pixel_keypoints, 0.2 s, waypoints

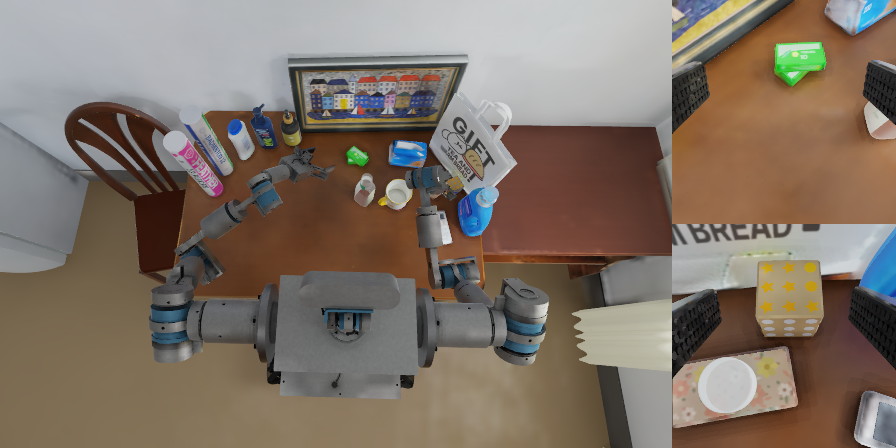R 437 -157 1428, 58 -6 81, 46 85 -26, 79. L -41 -234 1327, 51 -32 80, 73 66 -20, 91. Camera 1406, -1 -30 -95

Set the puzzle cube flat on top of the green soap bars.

R603439509606423510621458508 L470413501502419500477388502
